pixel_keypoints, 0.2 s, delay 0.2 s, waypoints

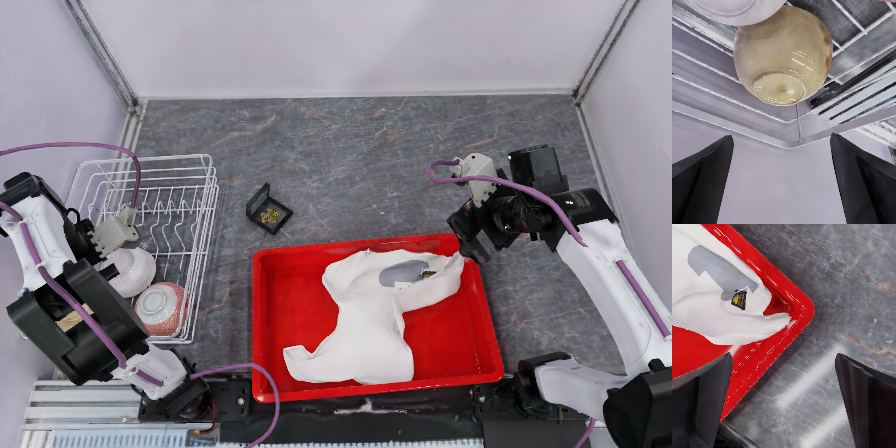R 252 16 874, -37 3 93, 69 -65 30, 85. L -481 111 889, -8 52 85, 60 71 -38, 75. Camera 957, -3 -48 -87

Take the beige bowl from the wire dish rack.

L206556516244631513226575513
